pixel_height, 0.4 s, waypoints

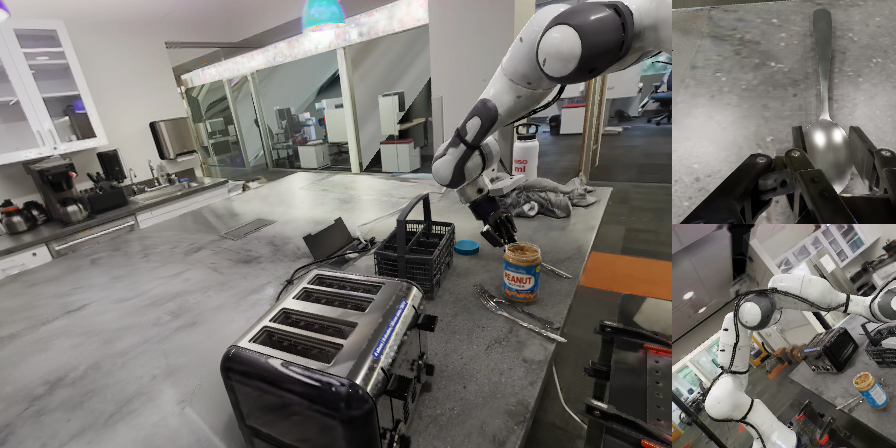R 423 465 851, 39 82 -42, -73 0 -68, 37. Camera 502, -5 35 93, 99 14 0

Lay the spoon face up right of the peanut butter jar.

R512254024499503501463
